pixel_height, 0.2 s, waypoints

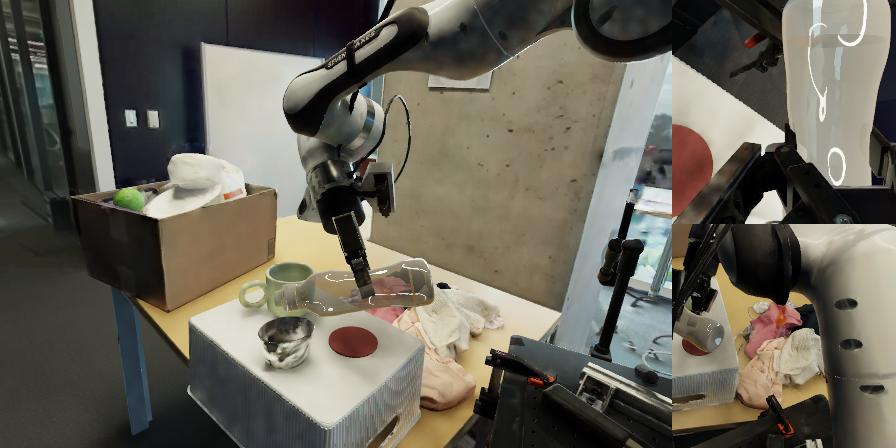R 58 260 510, 30 62 -73, -21 -70 -68, 52. Camera 557, 2 30 95, 100 -5 0

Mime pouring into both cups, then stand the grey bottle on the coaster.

R366286298500500502461
